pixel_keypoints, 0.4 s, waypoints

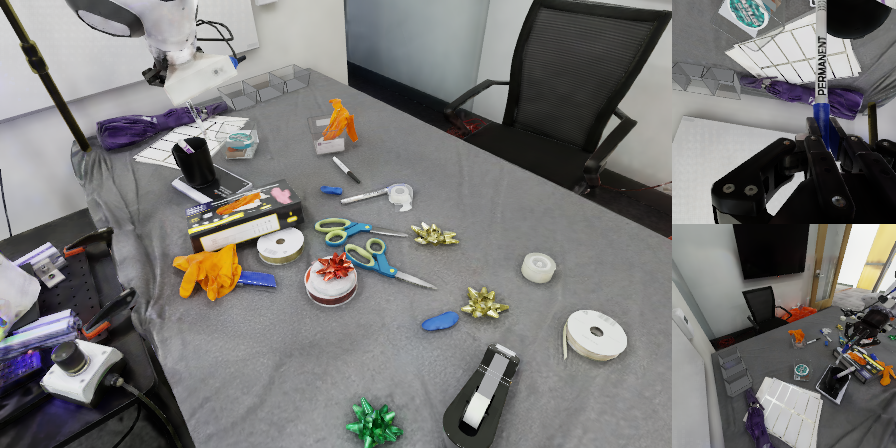R -349 -315 868, -30 9 95, -79 54 -30, 15. Camera 590, -7 -74 -66

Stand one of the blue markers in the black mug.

R327263497332285492324291497
